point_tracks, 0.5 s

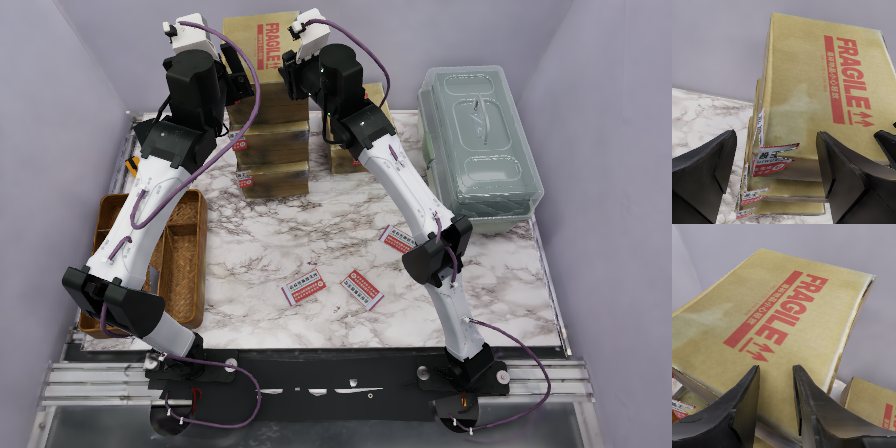R -95 -315 822, -58 -71 39, 81 -53 25, 25. L -218 -285 786, -10 -80 59, 97 -20 -11, 64. Camera 982, 1 -46 -89
0: (322.5, 101.4, 0.775)
1: (278.5, 70.4, 0.817)
2: (297.5, 60.6, 0.828)
10: (216.4, 114.6, 0.715)
11: (242.0, 68.5, 0.781)
12: (200.6, 79.1, 0.791)

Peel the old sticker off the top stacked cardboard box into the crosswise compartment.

0: (322.5, 103.3, 0.782)
1: (278.5, 74.0, 0.826)
2: (297.5, 64.0, 0.837)
10: (222.1, 119.3, 0.739)
11: (247.1, 75.6, 0.807)
12: (206.3, 85.1, 0.815)
